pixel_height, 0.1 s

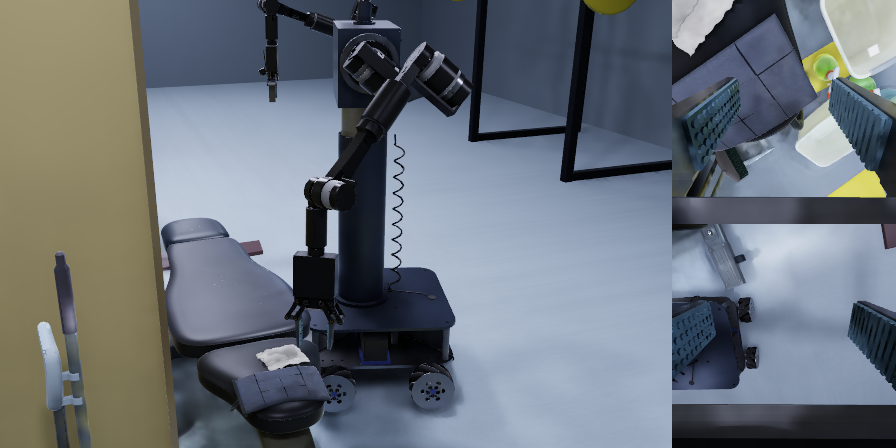R -240 483 2703, -1 100 -1, -2 1 100, 84. L -48 793 1398, -2 99 -11, 98 0 -20, 61. Base. Camera 888, 0 34 94, 100 0 0

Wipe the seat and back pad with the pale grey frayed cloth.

R273100405500500500500 L302334095490537504503 B500500500
